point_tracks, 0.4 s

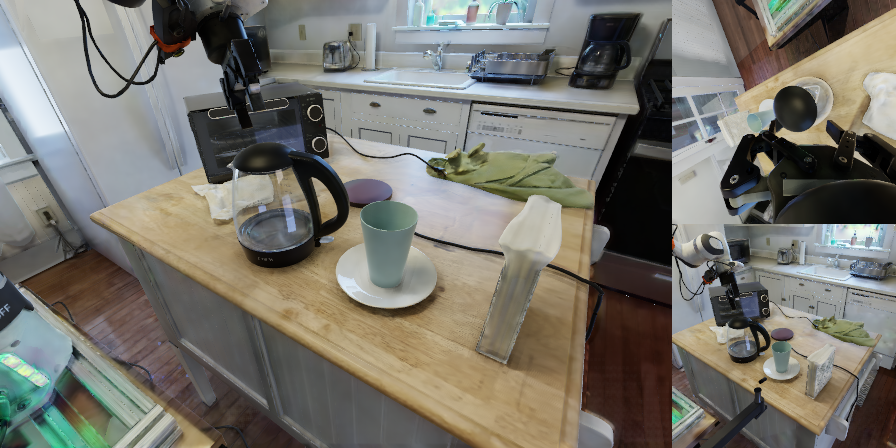R -144 -179 568, 32 94 10, -45 6 89, 88. Camera 398, -4 -84 -55
0: (228.8, 52.1, 0.556)
1: (260.7, 109.3, 0.520)
2: (246.6, 130.5, 0.616)

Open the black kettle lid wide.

0: (225.6, 68.7, 0.583)
1: (257.3, 112.4, 0.527)
2: (247.2, 142.8, 0.624)
